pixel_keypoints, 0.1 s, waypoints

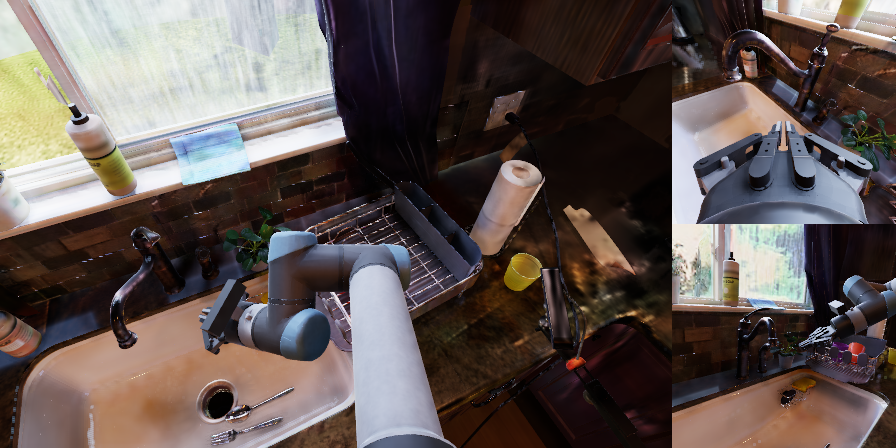R -256 185 733, -75 6 66, 36 -80 49, 7. Camera 861, 0 -63 -77

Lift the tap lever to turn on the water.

R386605500343576479352565475
